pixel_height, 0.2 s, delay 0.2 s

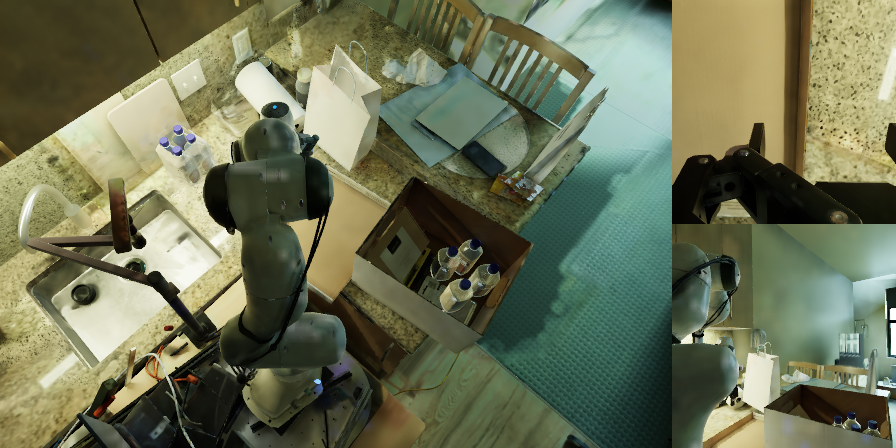R -139 1185 761, 0 100 0, -81 0 58, 86. Camera 1489, 1 89 46, 100 -1 0

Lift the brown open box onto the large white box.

R291199209500501501456
